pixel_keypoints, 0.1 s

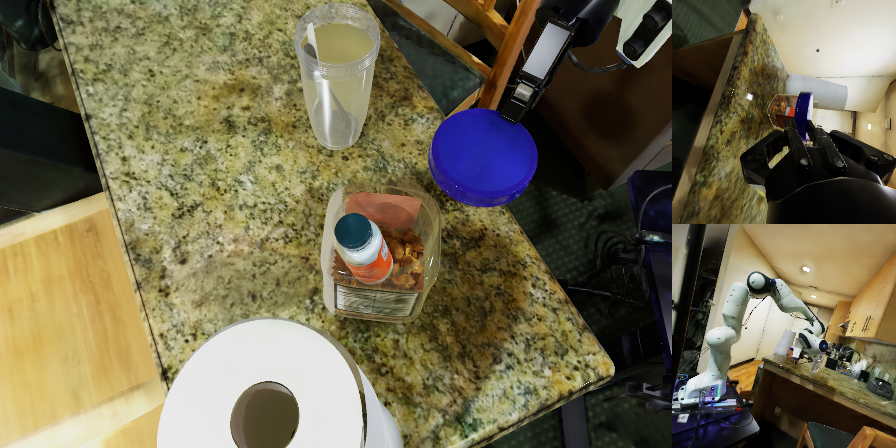R 198 -121 581, -53 85 0, -21 -13 -97, 23. Camera 626, 0 -44 -90

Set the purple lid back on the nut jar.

R721169435667323416669312451
